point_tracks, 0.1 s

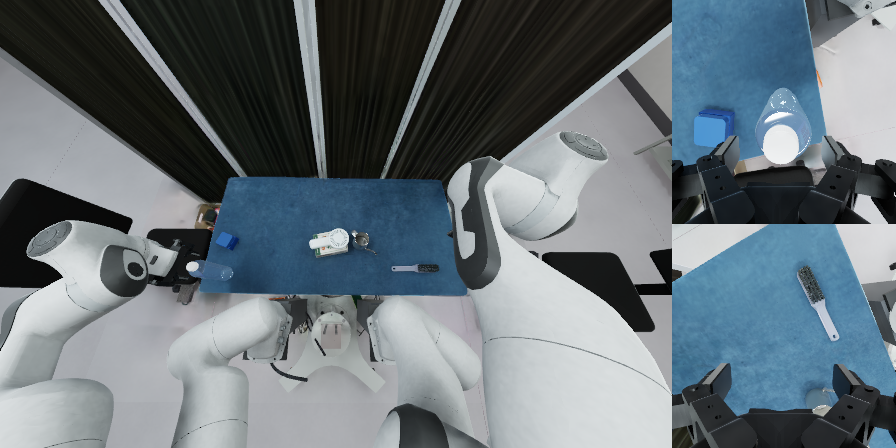R 376 -4 594, -1 36 93, -48 82 -32, 85. L -493 140 631, 1 36 93, -23 91 -34, 70. Camera 884, 0 -35 -94
0: (483.2, 205.5, 0.482)
1: (459.4, 209.5, 0.610)
2: (450.3, 236.6, 0.577)
10: (157.2, 259.4, 0.519)
11: (182.3, 279.3, 0.615)
12: (195.8, 252.9, 0.646)

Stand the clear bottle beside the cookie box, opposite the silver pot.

0: (483.2, 205.6, 0.482)
1: (459.4, 209.5, 0.610)
2: (450.3, 236.7, 0.577)
10: (158.4, 259.3, 0.523)
11: (186.3, 273.0, 0.626)
12: (193.6, 258.5, 0.643)
